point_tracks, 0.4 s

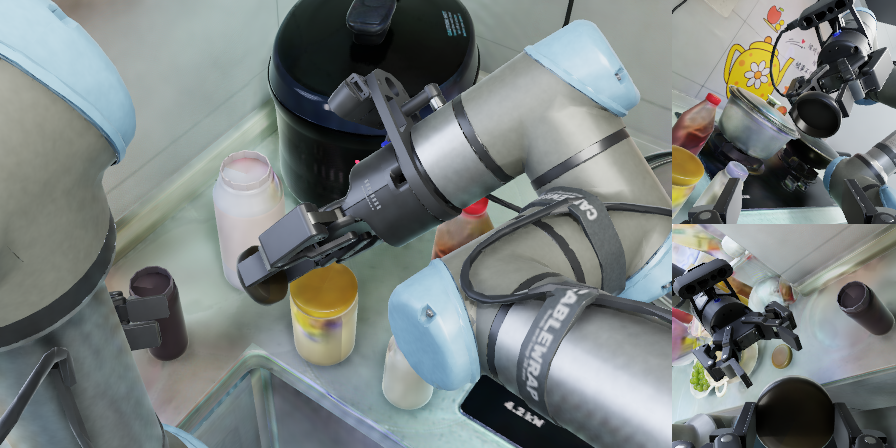R -57 40 662, -77 47 43, 49 2 87, 53. L -162 87 695, 99 -15 8, 11 23 -97, 68. Camera 799, 0 -67 -74
0: (381.3, 203.9, 0.611)
1: (245.7, 271.9, 0.631)
2: (293.5, 269.1, 0.694)
10: (23.5, 341.0, 0.686)
11: (151.9, 337.5, 0.652)
12: (163.1, 303.4, 0.737)

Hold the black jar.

0: (319.4, 167.8, 0.659)
1: (229.0, 255.4, 0.700)
2: (249.7, 249.1, 0.728)
10: (-0.8, 356.2, 0.697)
11: (126.5, 292.4, 0.704)
12: (134.0, 339.3, 0.773)
